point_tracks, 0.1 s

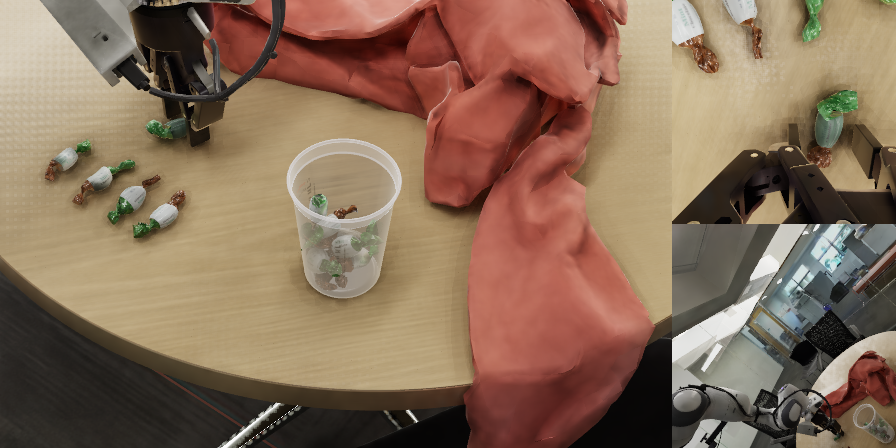R -146 -101 1094, 0 66 75, -57 -62 54, 44. Camera 768, 1 -66 -75
0: (172.9, 22.2, 1.004)
1: (202.2, 139.1, 1.077)
2: (169.8, 101.7, 1.111)

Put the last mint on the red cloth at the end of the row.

0: (170.4, 20.5, 1.002)
1: (199.2, 138.0, 1.075)
2: (166.8, 100.4, 1.109)
